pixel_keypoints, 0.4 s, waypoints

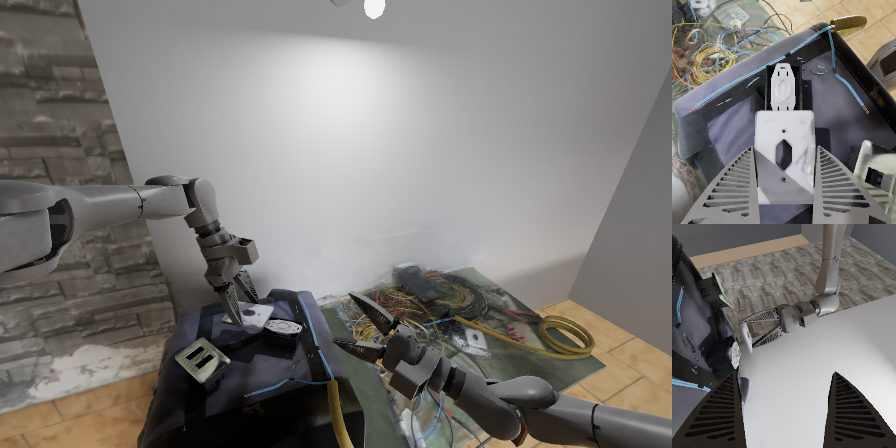R 21 224 644, -84 -37 41, 29 -93 -24, 118. L -241 235 734, 25 90 35, -21 40 -89, 77. Base. Camera 969, 1 -91 -41

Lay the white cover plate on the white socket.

R555681500501678501518601499 L411577491419651497434616487 B500500500
